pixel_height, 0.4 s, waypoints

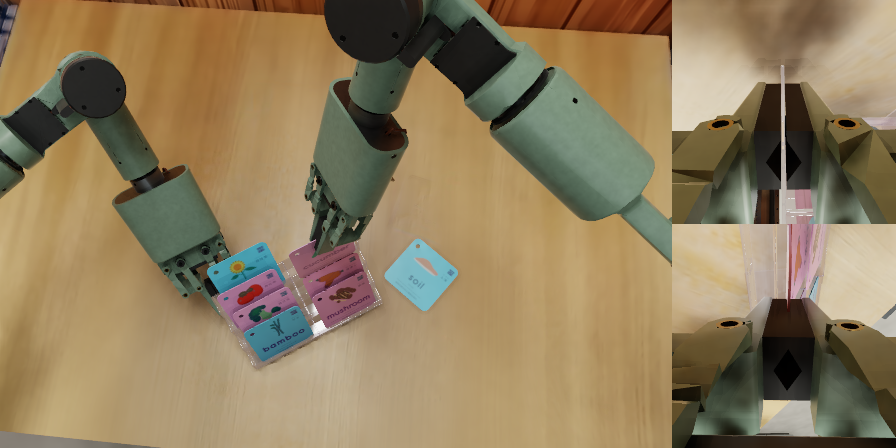R -32 612 162, -25 90 -35, 44 -22 -87, 0. L -181 747 110, 32 72 -62, 89 0 46, 2. Camera 781, -3 96 28, 100 3 0

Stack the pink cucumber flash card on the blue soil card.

R321227190500500500500 L222300034500500500498
